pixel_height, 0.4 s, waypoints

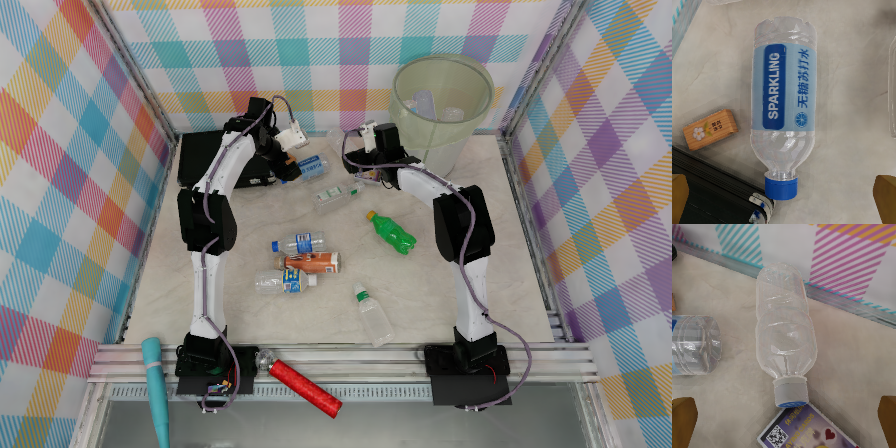R 65 852 733, -38 57 73, 89 0 46, 91. L -151 838 699, 36 86 37, 47 17 -87, 92. Camera 970, -1 87 50, 100 2 0

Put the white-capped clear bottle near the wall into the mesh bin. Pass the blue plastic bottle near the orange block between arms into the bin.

R357153081499494499501 L296162096500501500501
